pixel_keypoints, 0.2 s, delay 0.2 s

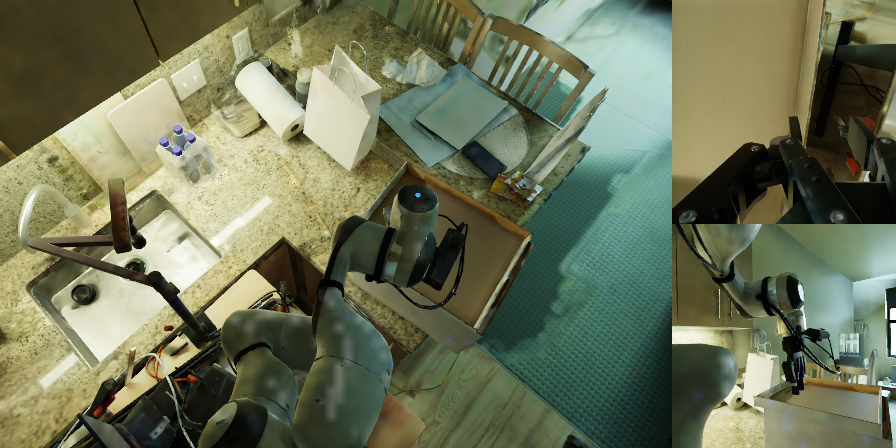R 164 123 1065, 6 50 86, -50 76 -40, 40. Camera 1489, 1 -46 -89

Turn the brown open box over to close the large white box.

R537472561545516538544542512
